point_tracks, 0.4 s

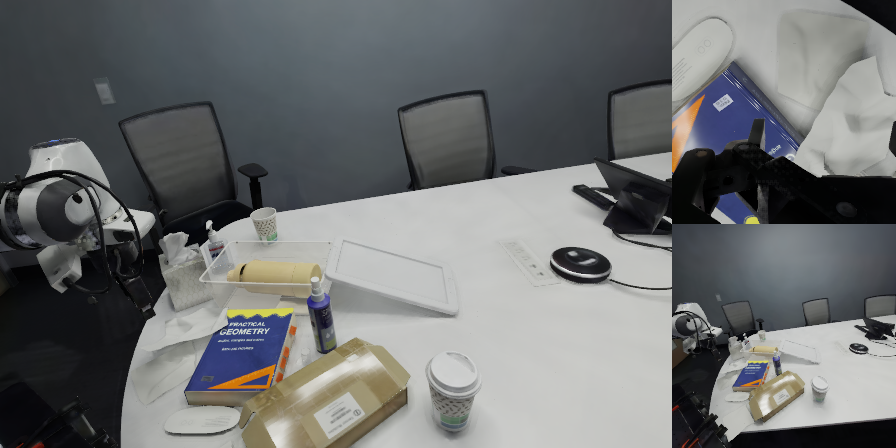R -388 167 773, 13 85 50, -68 -29 67, 88. Camera 665, -12 -87 -47
0: (116.9, 258.9, 0.712)
1: (151.6, 319.8, 0.737)
2: (132.9, 296.3, 0.809)

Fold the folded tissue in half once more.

0: (122.4, 320.2, 0.720)
1: (152.9, 381.1, 0.739)
2: (137.2, 351.2, 0.815)
